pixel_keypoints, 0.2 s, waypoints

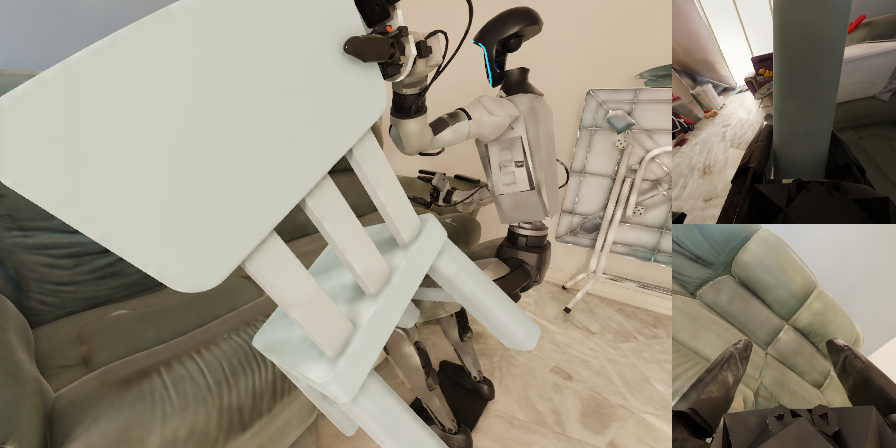R 273 -125 1098, -82 -31 48, 49 -81 33, 77. L 3 -203 386, -72 33 -61, -65 -2 76, 33. Camera 902, 1 -95 -31

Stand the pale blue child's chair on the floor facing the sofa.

R613460500572464498585428501 L560279484495303458507295521
